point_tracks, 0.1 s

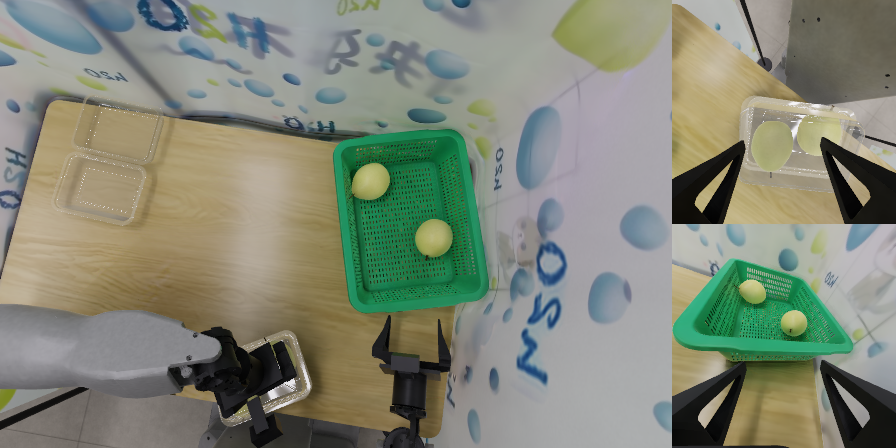R 146 189 717, 16 -86 48, 96 1 -29, 89. L -127 292 694, 18 51 84, -88 47 -9, 90. Camera 842, 0 -14 -99
0: (409.5, 392.7, 0.659)
1: (384.7, 321.7, 0.733)
2: (443.7, 326.7, 0.701)
10: (240.1, 371.7, 0.593)
11: (239.0, 399.0, 0.689)
12: (292.9, 368.8, 0.699)

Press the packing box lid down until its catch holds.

10: (245.5, 377.2, 0.604)
11: (242.7, 401.8, 0.701)
12: (296.6, 373.9, 0.710)
